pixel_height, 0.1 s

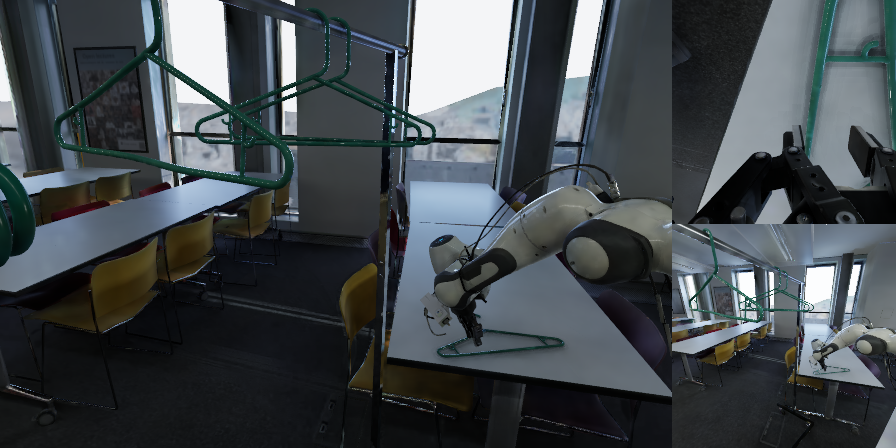R 415 654 1031, 38 92 7, -17 0 99, 42. Camera 710, 0 28 96, 100 -1 0

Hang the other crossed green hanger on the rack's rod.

R474341048500500500501
